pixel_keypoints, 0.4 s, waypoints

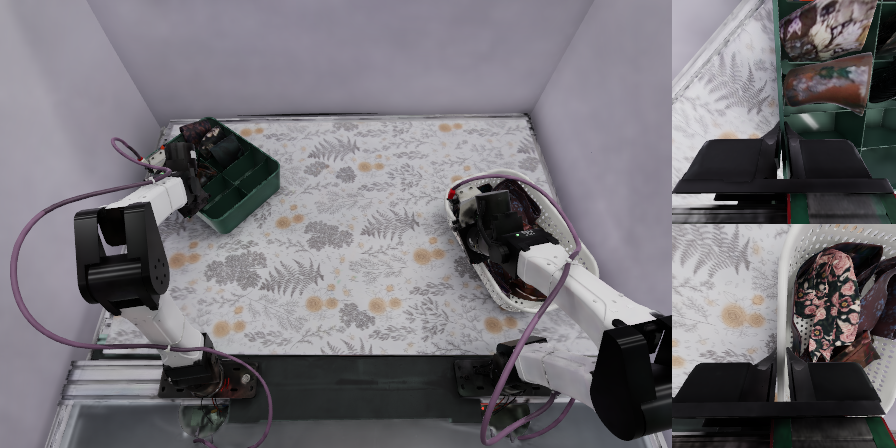R 304 55 865, -5 -7 100, 91 -41 1, 11. L -362 -41 957, -41 2 91, 67 -67 32, 4. Camera 852, -2 -52 -86

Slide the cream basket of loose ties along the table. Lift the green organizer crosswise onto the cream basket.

R639552499603550492608541496 L368497473379491482372495487
